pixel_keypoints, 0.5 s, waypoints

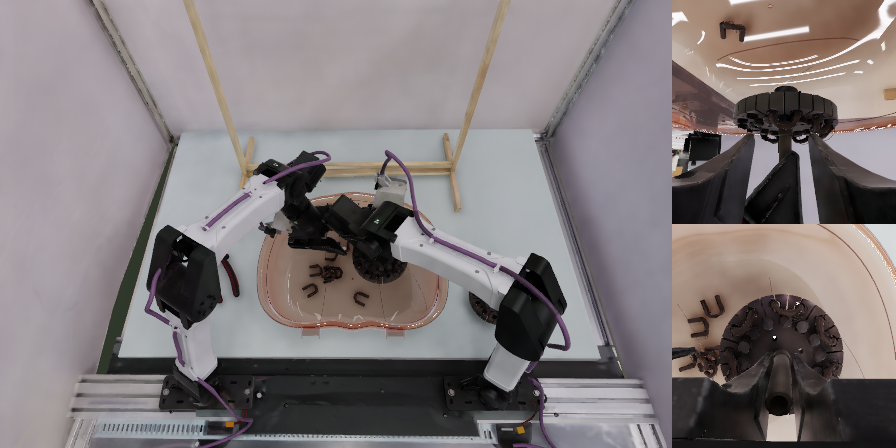R 99 38 913, 25 -17 95, 95 22 -21, 15. L 11 41 932, 42 54 72, 22 -84 50, 43. Camera 976, -4 -52 -85

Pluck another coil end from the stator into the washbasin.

R536545500540524498549527502 L490490512517514512511555509
